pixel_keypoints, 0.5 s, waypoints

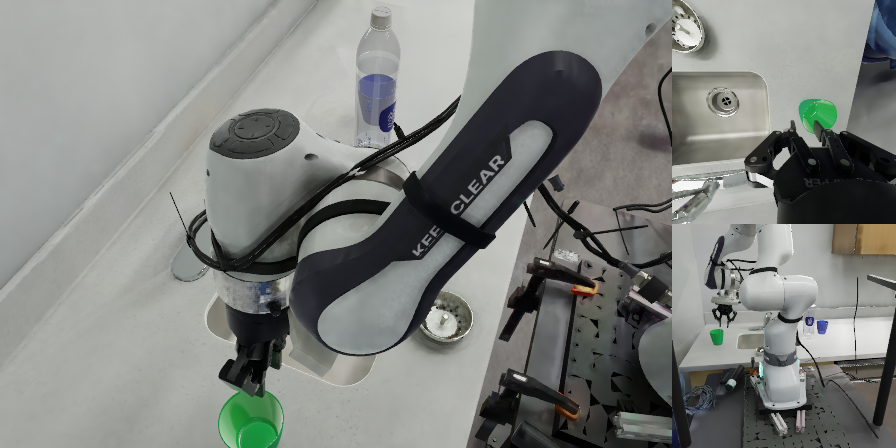R -84 178 655, -6 73 68, -40 61 -68, 38. Camera 733, 0 -63 -77

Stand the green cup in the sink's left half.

R428680557441737546420790554
